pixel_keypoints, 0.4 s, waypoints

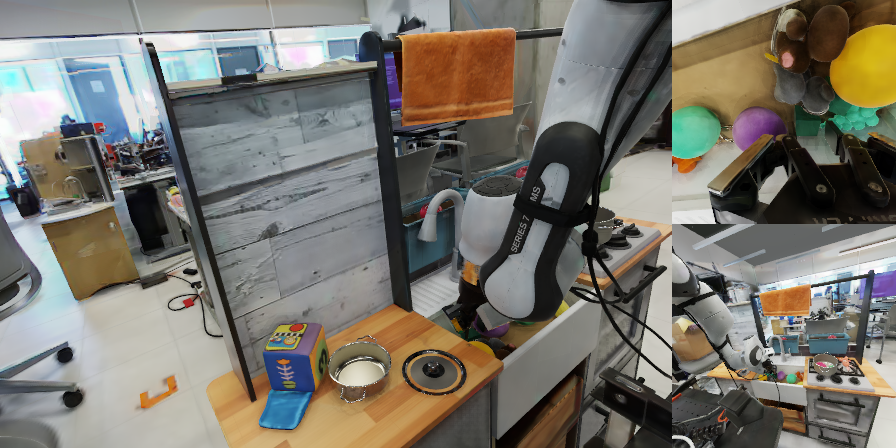R 279 214 724, 13 79 60, -93 30 -20, 40. Camera 538, -14 -93 -33

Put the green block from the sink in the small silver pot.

R640606520648657517620674517
